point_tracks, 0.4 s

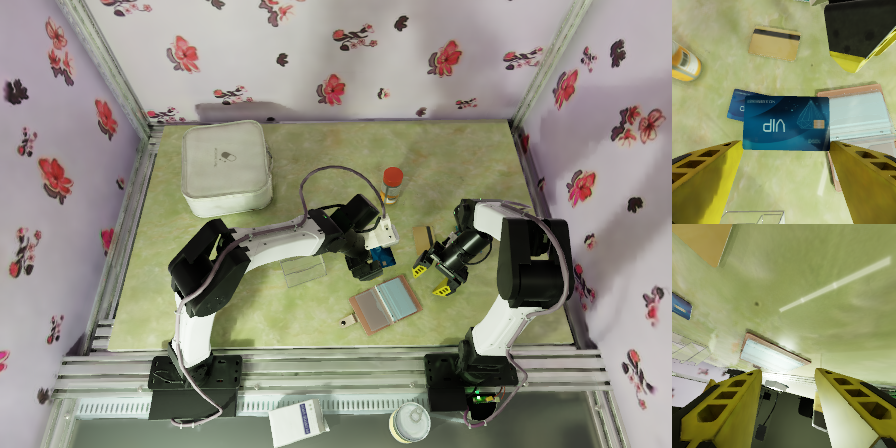R 221 141 991, -51 65 57, 76 64 -5, 51. L 83 71 995, 48 27 83, 28 85 -44, 84. Camera 972, 0 -50 -87
0: (460.8, 251.9, 0.923)
1: (415.7, 272.5, 0.993)
2: (438.4, 291.5, 0.989)
10: (347.5, 241.7, 0.895)
11: (376.9, 272.5, 0.973)
12: (363.3, 234.6, 1.018)

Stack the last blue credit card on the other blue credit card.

0: (466.0, 247.3, 0.921)
1: (419.4, 271.7, 0.972)
2: (438.2, 284.2, 0.989)
10: (348.3, 220.8, 0.943)
11: (373.0, 257.5, 1.012)
12: (367.2, 222.5, 1.062)
